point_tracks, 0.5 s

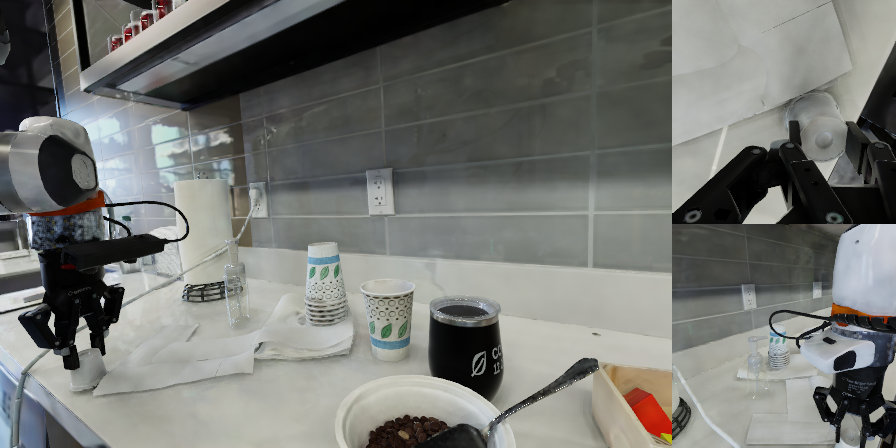R -384 200 503, 6 99 9, -28 11 -95, 33. Camera 268, -6 -99 -9
0: (74.8, 277.9, 0.492)
1: (101.9, 346.6, 0.529)
2: (66.8, 363.5, 0.478)

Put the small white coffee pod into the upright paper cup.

0: (69.1, 256.1, 0.488)
1: (86.4, 331.2, 0.509)
2: (72.9, 336.8, 0.489)
